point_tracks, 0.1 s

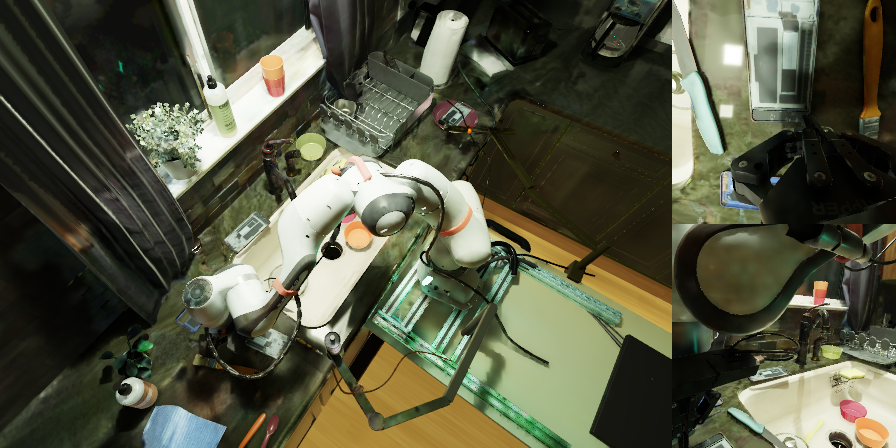R -315 331 1147, -2 52 85, -40 78 -48, 3. Camera 1182, 0 -52 -85
0: (221.1, 322.7, 1.045)
1: (232.8, 331.1, 1.153)
2: (228.6, 338.2, 1.142)

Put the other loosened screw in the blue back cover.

0: (222.0, 321.7, 1.039)
1: (233.9, 330.7, 1.147)
2: (230.3, 336.8, 1.137)
